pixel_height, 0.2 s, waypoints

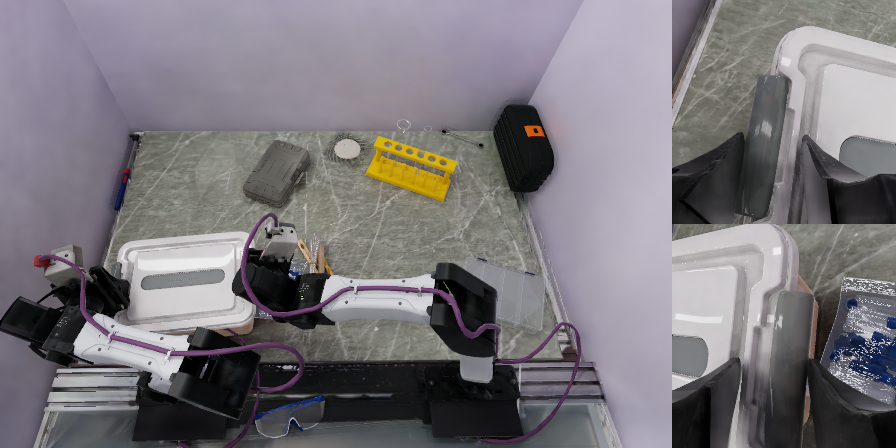R -161 810 367, -43 50 75, 87 45 19, 50. L -441 802 332, -13 46 88, 95 -20 25, 43. Camera 965, 2 86 52, 100 -2 0

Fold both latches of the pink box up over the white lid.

R254274149499502497486 L112287160498498499489
